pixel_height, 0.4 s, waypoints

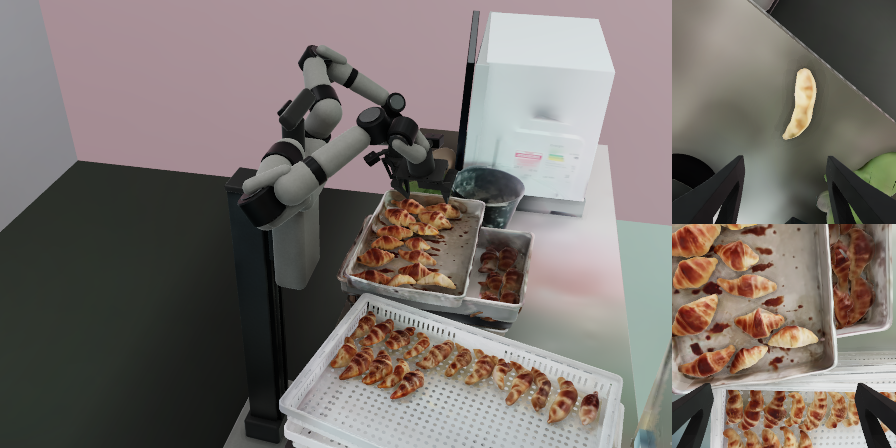R 206 813 1301, 23 94 24, 91 -12 -40, 89. L 198 1138 1928, 1 100 -6, -36 6 93, 51. Base. Camera 1318, 0 56 83, 100 0 0

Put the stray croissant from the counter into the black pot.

R427196505500500500500 L397199083507525501493 B500500500
